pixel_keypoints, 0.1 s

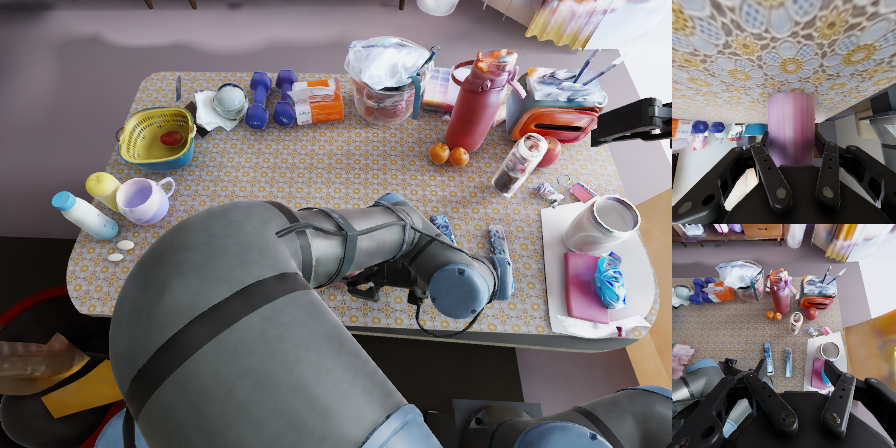R 361 -103 425, 4 0 100, 100 3 -4, 88. L 10 82 736, -86 -3 51, -27 87 -42, 68. Camera 757, -3 -44 -90

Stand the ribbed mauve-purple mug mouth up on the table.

L557558473501569494507539474
